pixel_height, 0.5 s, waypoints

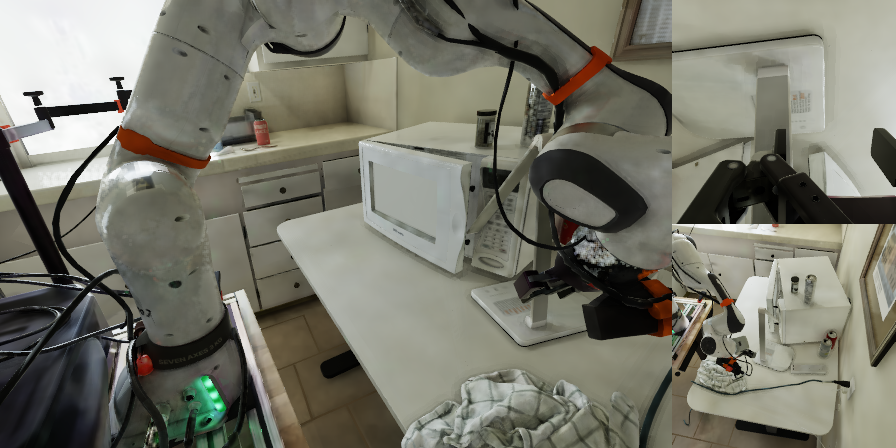R 326 380 465, -2 83 56, -100 1 -6, 63. Camera 518, -4 42 91, 100 9 0

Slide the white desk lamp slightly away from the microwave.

R551308082498481501501
